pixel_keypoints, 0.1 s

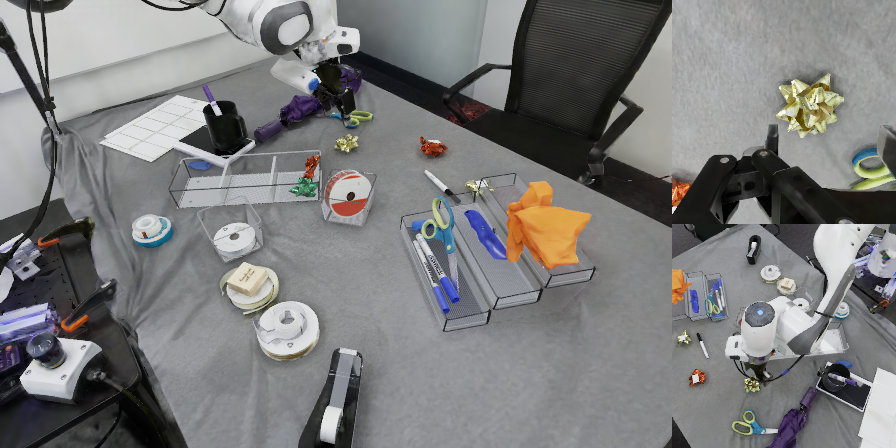R 4 -261 1046, 22 64 74, -61 -50 61, 72. Camera 602, -6 -74 -67

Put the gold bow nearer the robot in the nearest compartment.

R490277502514352501489331504
